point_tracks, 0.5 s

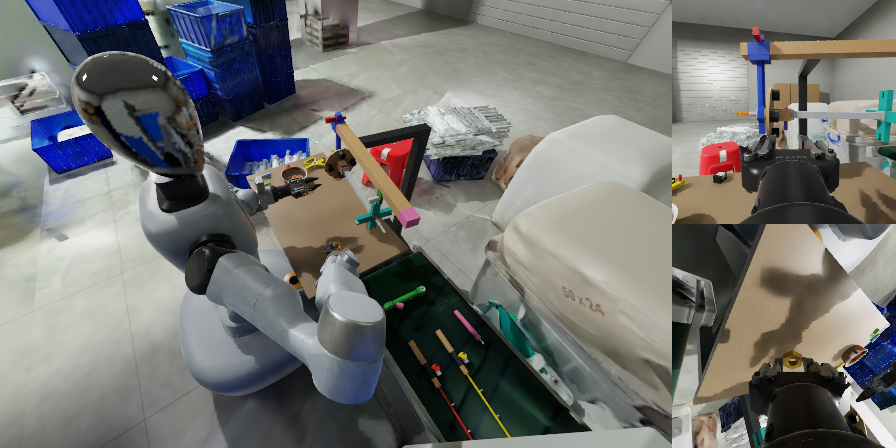R 3 90 1005, -1 -15 99, -81 -58 -10, 34. L -77 -174 1096, 93 -29 22, 37 71 -60, 40. Camera 1304, 0 -65 -76
0: (337.3, 256.1, 0.886)
1: (342.4, 251.6, 1.008)
2: (330.9, 243.6, 1.002)
10: (289.4, 189.7, 1.069)
11: (319.8, 186.5, 1.078)
12: (315.1, 177.6, 1.113)

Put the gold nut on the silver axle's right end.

0: (357.0, 269.0, 0.853)
1: (353.4, 252.7, 0.966)
2: (350.0, 249.1, 0.959)
10: (289.3, 189.7, 1.069)
11: (319.8, 186.6, 1.077)
12: (315.1, 177.6, 1.114)
